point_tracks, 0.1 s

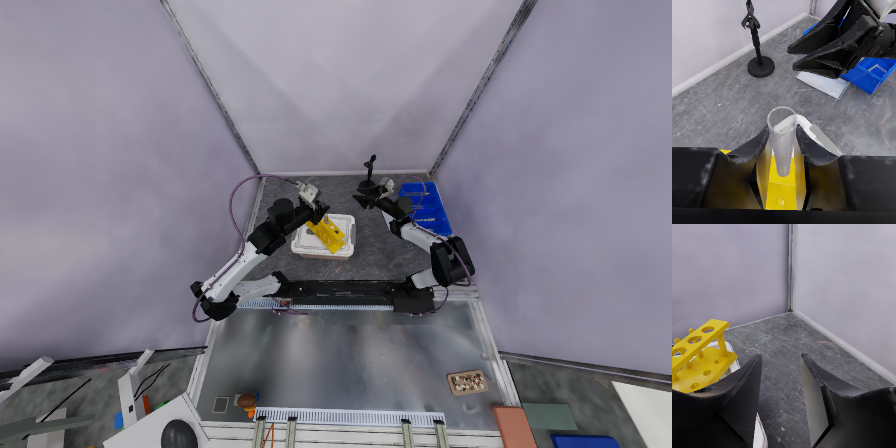R 92 -135 809, -84 -54 4, 51 -76 41, 36. L -39 -72 704, 69 -56 46, 72 61 -34, 17. Camera 955, -4 -49 -87
0: (381.1, 207.7, 0.805)
1: (354.4, 197.2, 0.798)
2: (360.4, 188.3, 0.821)
10: (300.6, 222.5, 0.649)
11: (329.0, 207.7, 0.698)
12: (322.1, 202.0, 0.710)

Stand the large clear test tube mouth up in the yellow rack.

0: (381.1, 207.7, 0.805)
1: (354.4, 197.2, 0.798)
2: (360.4, 188.2, 0.821)
10: (302.4, 225.7, 0.672)
11: (328.0, 209.8, 0.724)
12: (324.4, 206.8, 0.731)
